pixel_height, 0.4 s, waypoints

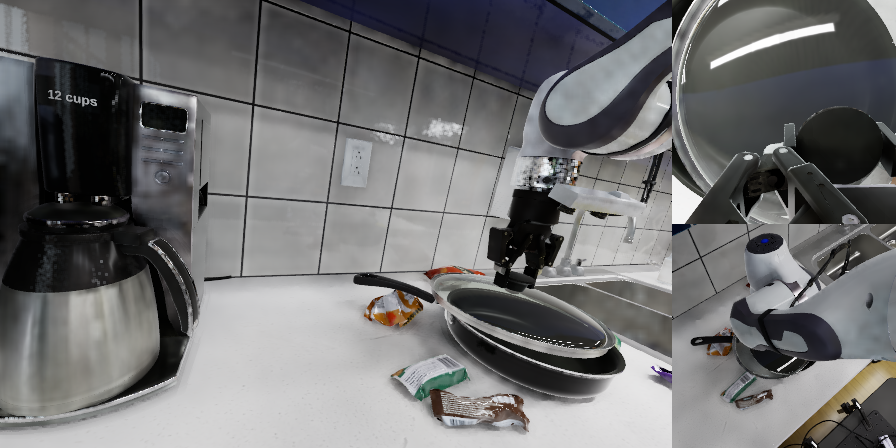R 345 156 453, 1 100 -3, -97 0 -25, 59. Camera 297, 3 20 98, 99 -14 0

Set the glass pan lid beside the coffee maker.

R424268156502503500460
